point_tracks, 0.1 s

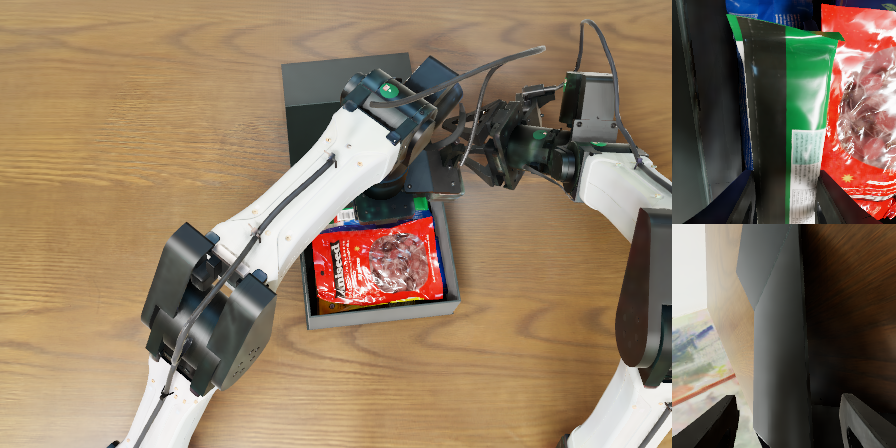R 164 -117 913, -77 -21 61, 35 65 67, 49. L 50 -26 851, 0 30 95, 15 94 -30, 28. Camera 901, 0 -34 -94
0: (540.0, 151.1, 0.841)
1: (450.4, 119.4, 0.890)
2: (461.9, 156.6, 0.936)
10: (381.2, 167.5, 0.736)
11: (378.5, 221.5, 0.843)
12: (372.2, 186.1, 0.858)

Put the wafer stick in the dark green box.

0: (527.3, 158.3, 0.860)
1: (442.4, 122.7, 0.910)
2: (448.0, 164.7, 0.950)
10: (381.3, 169.9, 0.734)
11: (375.9, 221.7, 0.843)
12: (370.6, 187.0, 0.856)
